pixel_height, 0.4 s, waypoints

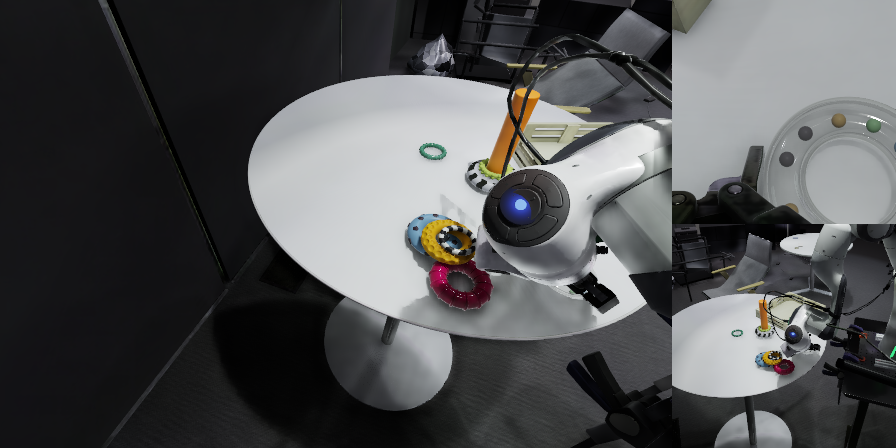R 384 432 305, 65 70 29, 41 0 -91, 84. Camera 439, 1 72 69, 100 -1 0

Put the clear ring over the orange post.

R612185162500500500459
